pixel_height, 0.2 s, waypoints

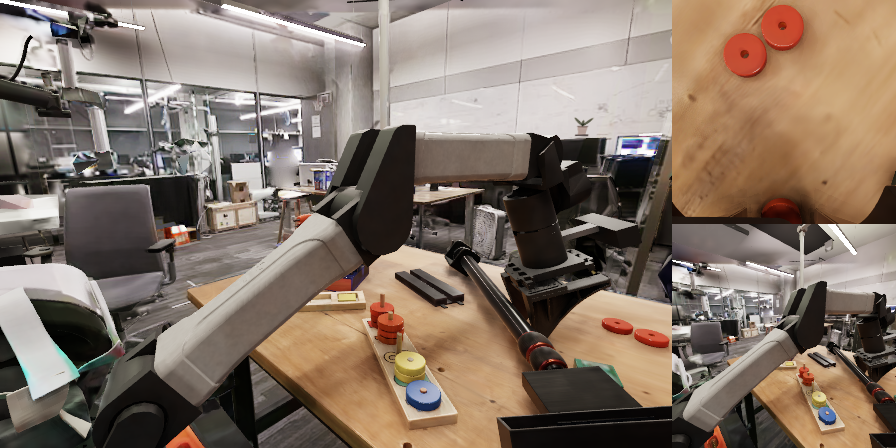R 283 257 455, 32 94 -6, -13 -2 -99, 58. Camera 276, -1 21 98, 100 3 0

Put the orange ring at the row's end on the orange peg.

R529327014501499502501
